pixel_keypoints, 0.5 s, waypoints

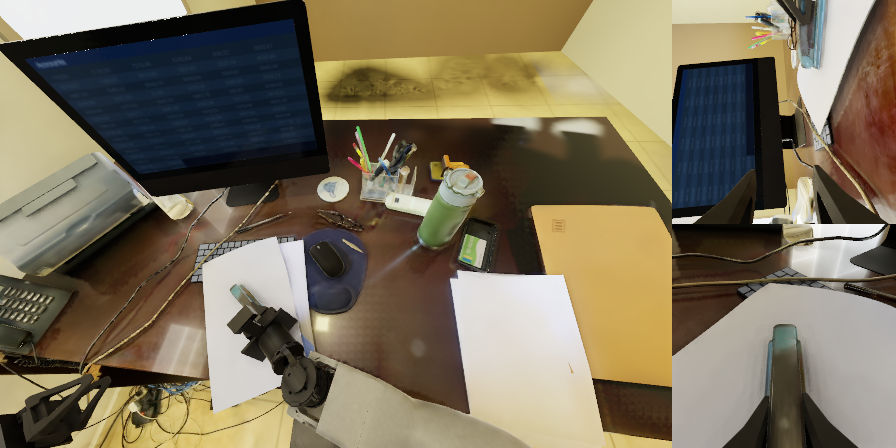R -186 192 528, -67 -34 66, 65 -70 30, 19. L -436 287 427, 67 -61 42, 1 57 82, 35. Camera 586, -8 -51 -85

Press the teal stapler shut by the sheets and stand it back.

R439680383420614435428606422 L178837499273737506246736496
